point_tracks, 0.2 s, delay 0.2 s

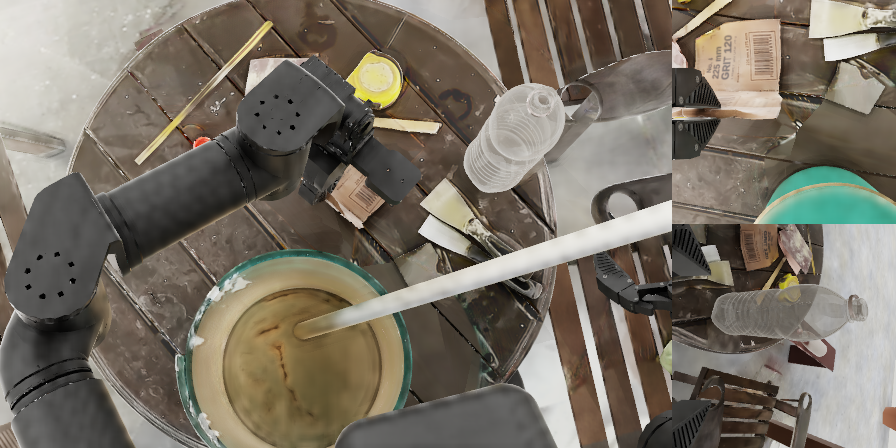R 360 -5 1046, -38 -58 72, 87 -49 6, 108. L -20 -49 1141, -7 26 96, -65 72 -24, 9. Camera 1250, 0 -19 -98
0: (693.4, 281.2, 0.960)
1: (583.1, 245.5, 1.042)
2: (670.6, 194.5, 1.050)
10: (326.3, 157.6, 1.026)
11: (314.1, 195.2, 1.138)
12: (328.1, 180.2, 1.145)

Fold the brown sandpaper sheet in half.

10: (347.5, 136.6, 1.046)
11: (339.3, 169.4, 1.161)
12: (348.7, 158.9, 1.165)
